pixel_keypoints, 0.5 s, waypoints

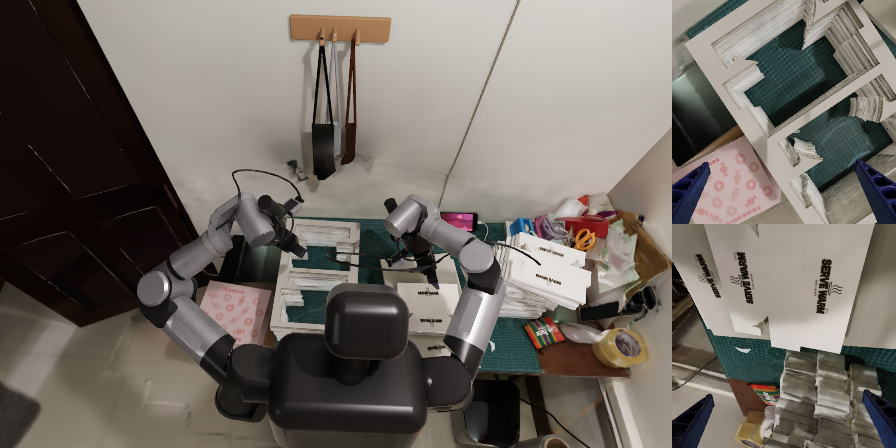R 320 166 1286, 37 71 60, 3 -65 76, 103. L -140 57 1184, 23 21 95, 81 50 -31, 103. Camera 1368, 2 -55 -84

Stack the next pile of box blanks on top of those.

done
